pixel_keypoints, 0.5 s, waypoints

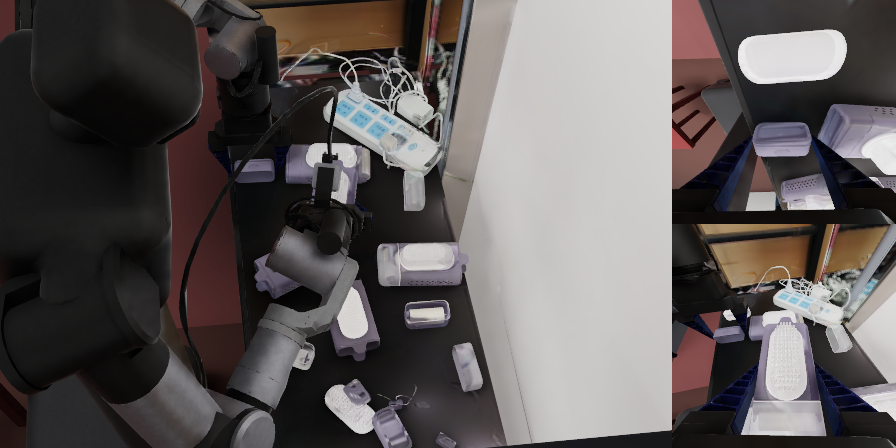R -5 -37 1448, 8 -40 91, 100 9 -5, 75. L -155 -105 1589, 3 67 75, 100 -7 3, 86. Camera 1325, 0 -52 -85

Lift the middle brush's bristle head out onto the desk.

R491511500481466499513471501 L411321473448392474388399474
